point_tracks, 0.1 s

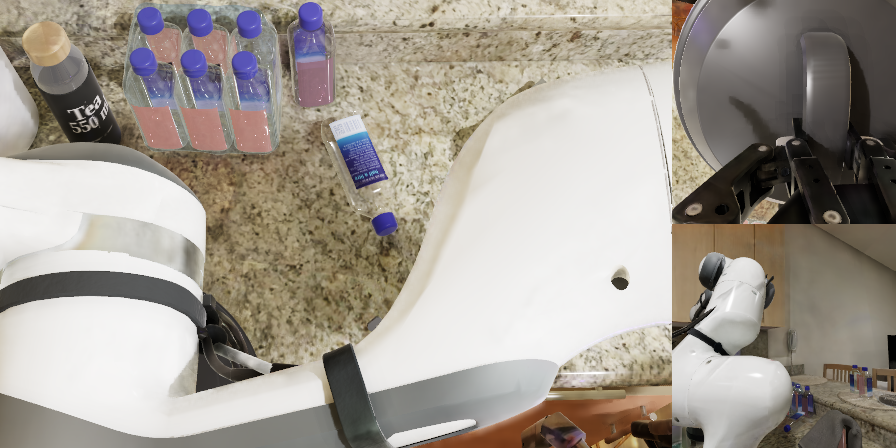R -203 135 646, 1 43 90, -97 24 -11, 29. Camera 967, 0 -42 -91
0: (36.1, 345.9, 0.538)
1: (117.2, 381.7, 0.649)
2: (56.6, 397.4, 0.644)

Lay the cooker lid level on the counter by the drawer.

0: (95.2, 305.7, 0.523)
1: (149.8, 351.7, 0.633)
2: (124.6, 358.8, 0.631)
